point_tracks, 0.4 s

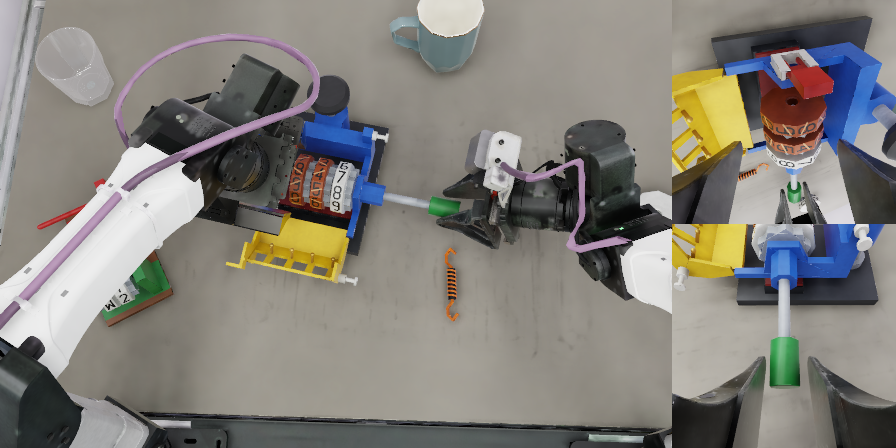R 137 -21 846, -88 -10 45, 25 -93 28, 35. L -60 -54 824, 4 -1 100, 22 -98 -2, 78. Camera 891, -7 -31 -95
0: (550.2, 216.3, 0.792)
1: (444.0, 227.7, 0.839)
2: (453.5, 185.7, 0.854)
10: (271.8, 171.6, 0.705)
11: (294.6, 137.6, 0.824)
12: (276.4, 218.9, 0.825)

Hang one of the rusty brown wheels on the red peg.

0: (550.2, 216.3, 0.792)
1: (444.0, 227.8, 0.839)
2: (453.6, 185.3, 0.854)
10: (283.9, 171.1, 0.743)
11: (303.9, 138.4, 0.862)
12: (286.6, 215.8, 0.864)
